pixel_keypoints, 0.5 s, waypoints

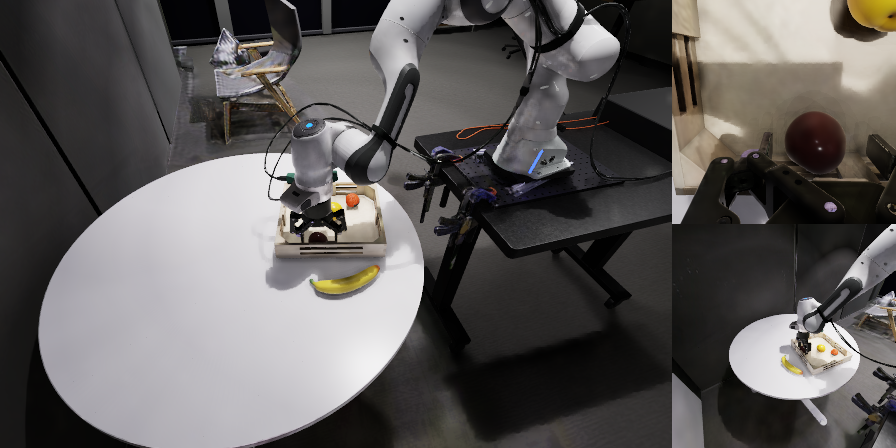R -45 48 935, 3 73 68, 100 -4 0, 84. Camera 701, 0 -73 -68

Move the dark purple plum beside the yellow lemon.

R480479501473528501491527502
